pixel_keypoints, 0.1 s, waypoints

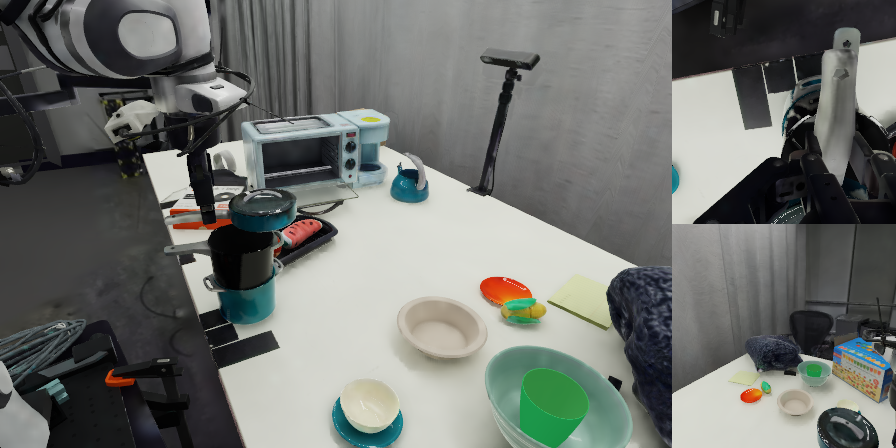R -209 -18 660, 1 88 47, -31 -45 84, 27. Camera 519, 0 -88 -47

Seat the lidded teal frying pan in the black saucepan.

R360378509373488526373480492
